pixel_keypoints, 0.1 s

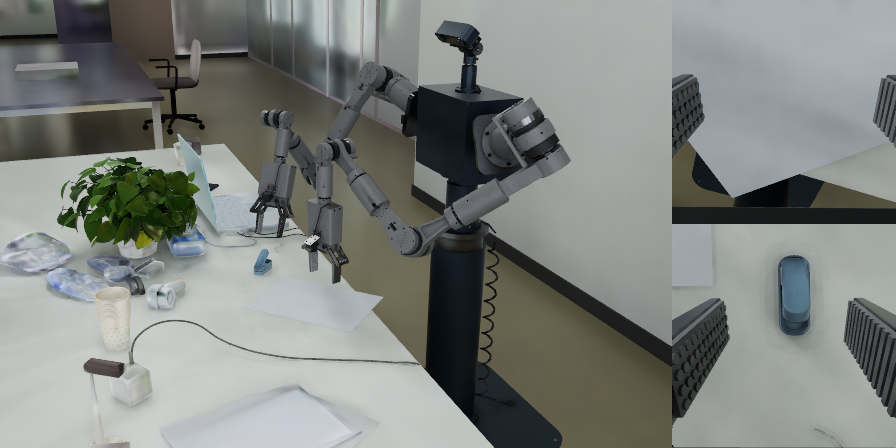R -191 23 2063, -15 99 2, -90 -15 41, 59. L -29 133 1844, 0 94 35, -64 -27 72, 81. Camera 840, 0 -94 -34

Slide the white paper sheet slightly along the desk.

R440453498448518496420512496 L486510507474567506498585507
